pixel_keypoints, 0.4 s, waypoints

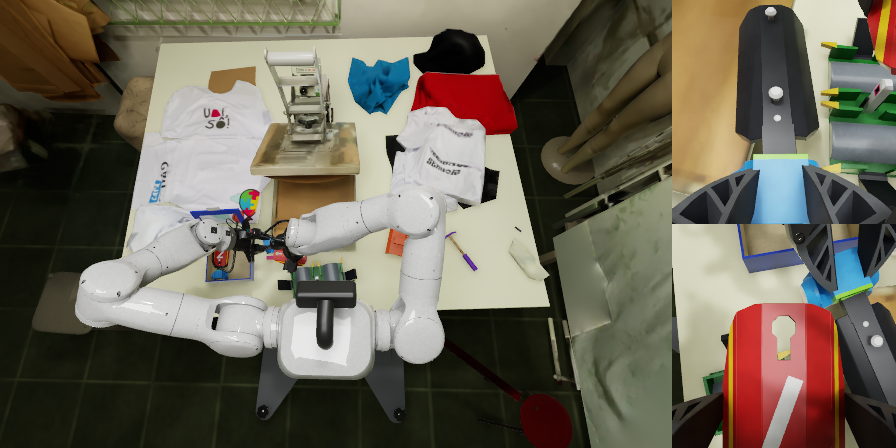R -150 106 1116, -31 30 90, 11 -93 34, 64. L -240 68 1184, 60 12 79, 23 92 -31, 30. Camera 1343, -1 -32 -95

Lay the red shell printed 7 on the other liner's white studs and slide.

R461515526453547523453516518 L406525500433532504433525496
